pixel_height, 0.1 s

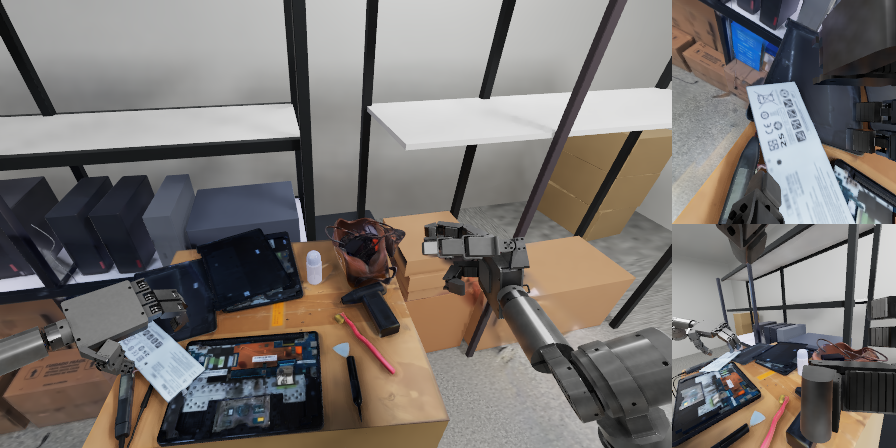R 178 382 450, -96 -1 29, -22 -64 -73, 124, tips -61 -28 152, -102 -168 146, -78 -190 142, -6 -90 64. L -387 573 395, -15 99 4, 35 1 94, 88, tips -59 65 140, -77 162 130, -58 192 129, -11 105 33. Base. Camera 646, 0 58 81, 100 0 0

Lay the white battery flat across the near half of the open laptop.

R433251264500500500501t500500500i500500500m500499500r500500500 L146340073500500500504t500500500i500500500m500500500r500500500 B500500500
